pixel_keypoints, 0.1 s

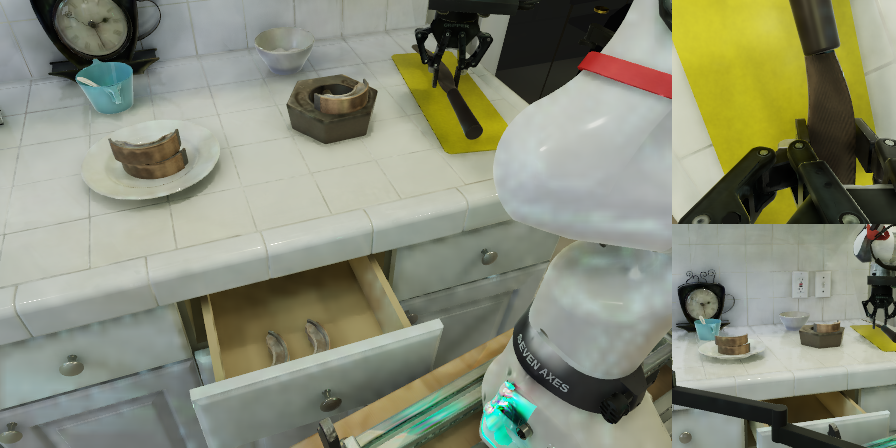R 204 -266 950, -3 81 59, -100 -8 5, 36. Camera 714, 1 -73 -69

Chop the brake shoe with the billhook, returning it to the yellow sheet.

R647187395619298395608292390
